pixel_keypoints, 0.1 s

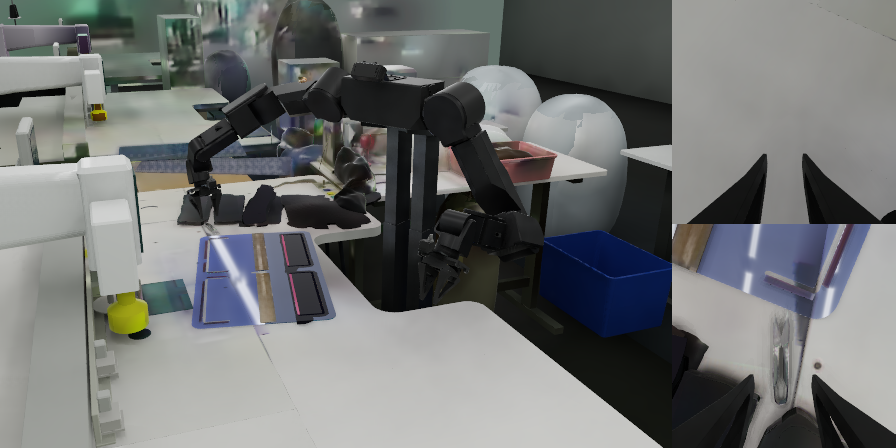R -422 -34 2250, 20 98 1, -86 18 -47, 49. L 204 157 1469, -38 92 -13, -76 -23 61, 31. Base. Camera 794, 0 -94 -34

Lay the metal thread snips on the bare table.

R369442499386492501363498500 L613532500584604499602612501
